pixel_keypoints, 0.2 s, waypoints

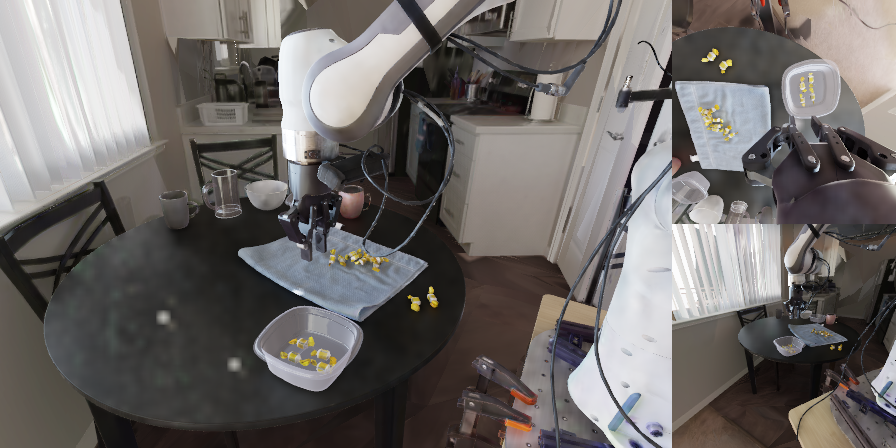R -39 46 648, 1 91 42, -61 33 -72, 35. Camera 509, 0 -91 -41

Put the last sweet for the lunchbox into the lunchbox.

R474447504487533505465552499
